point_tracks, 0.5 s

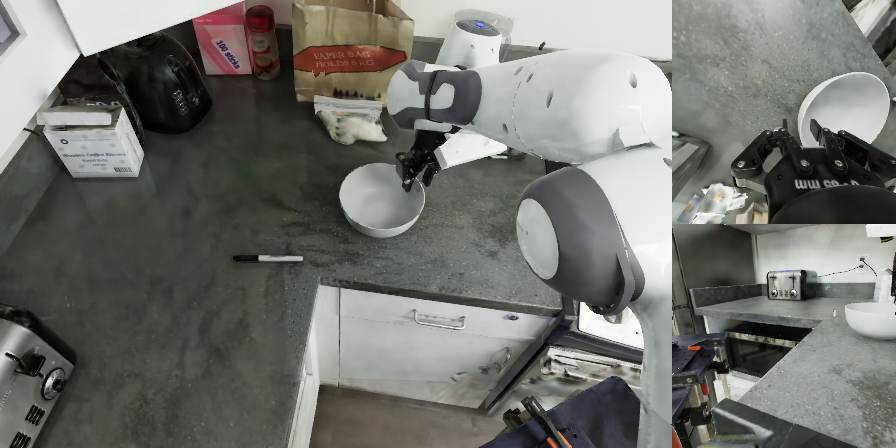R 165 -83 1015, -14 64 76, -88 26 -38, 45. Camera 836, 0 -58 -81
0: (433.8, 138.1, 0.923)
1: (429.9, 179.6, 1.027)
2: (403.6, 187.0, 1.002)

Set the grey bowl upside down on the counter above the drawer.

0: (434.8, 137.7, 0.919)
1: (430.5, 179.3, 1.023)
2: (404.3, 186.7, 0.998)
